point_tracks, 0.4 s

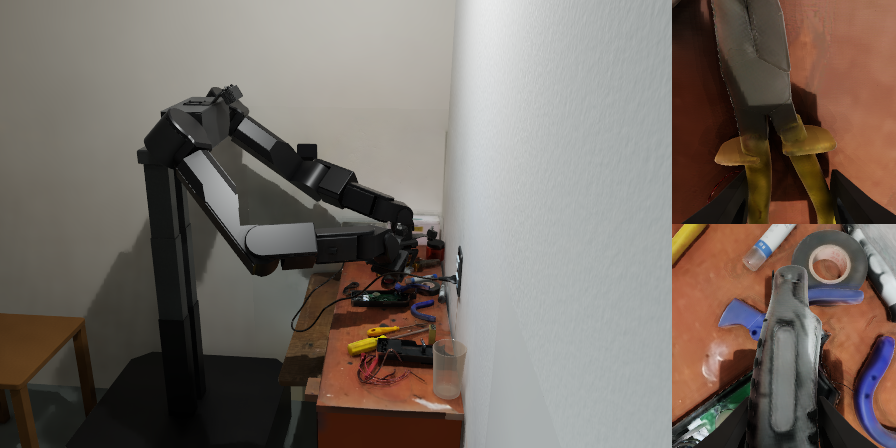R 161 143 1712, 32 64 70, 81 20 -55, 36. L 214 129 1935, 10 95 29, 16 27 -95, 47. Camera 802, 0 -94 -34
0: (383.0, 249.6, 1.628)
1: (386.1, 274.0, 1.728)
2: (403.7, 279.1, 1.697)
10: (402.6, 228.8, 1.900)
11: (408.2, 269.5, 1.903)
12: (402.4, 262.2, 1.967)

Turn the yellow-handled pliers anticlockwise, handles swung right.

0: (383.1, 249.7, 1.628)
1: (391.6, 275.7, 1.718)
2: (397.9, 277.5, 1.707)
10: (400.9, 227.7, 1.890)
11: (405.0, 265.6, 1.917)
12: (402.6, 263.3, 1.937)
